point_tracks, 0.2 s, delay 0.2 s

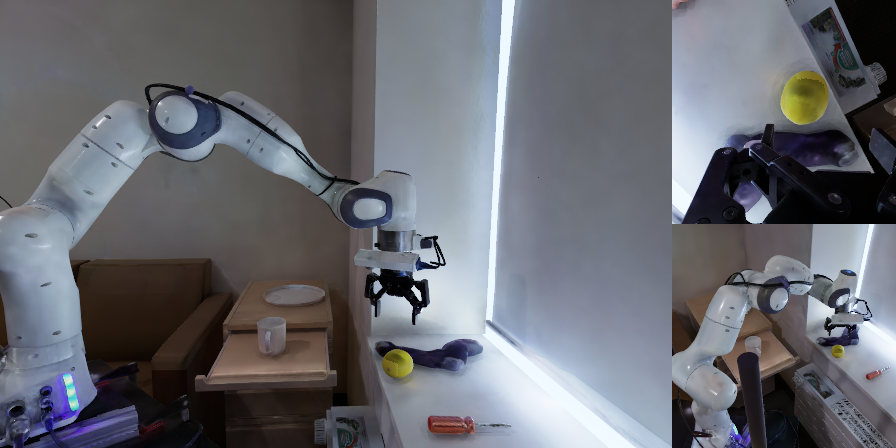R 140 227 866, 0 99 11, -87 -6 49, 89. Camera 527, 0 -99 -12
0: (396.9, 270.6, 0.853)
1: (418.6, 325.2, 0.839)
2: (374.4, 316.4, 0.893)

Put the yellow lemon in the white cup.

0: (401.0, 274.8, 0.853)
1: (422.7, 329.3, 0.840)
2: (378.4, 320.4, 0.893)
